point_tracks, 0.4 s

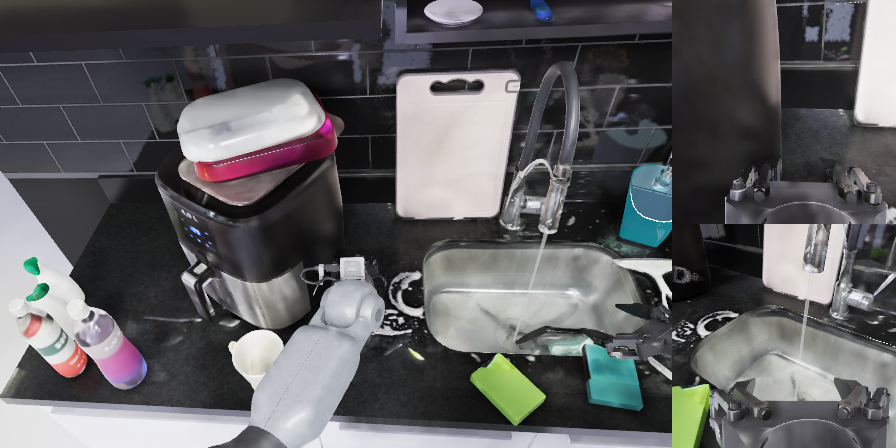R 470 167 867, -38 -11 92, 86 -41 30, 89. L 41 61 1077, 3 -31 95, 100 -5 -5, 43. Camera 899, -8 -69 -72
0: (669.4, 340.3, 0.757)
1: (579.5, 333.1, 0.851)
2: (622.3, 303.9, 0.884)
10: (354.8, 273.8, 0.963)
11: (368.9, 251.2, 1.075)
12: (340.1, 252.6, 1.078)

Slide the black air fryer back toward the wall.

10: (338.6, 270.5, 0.971)
11: (348.8, 247.1, 1.086)
12: (319.6, 250.4, 1.083)
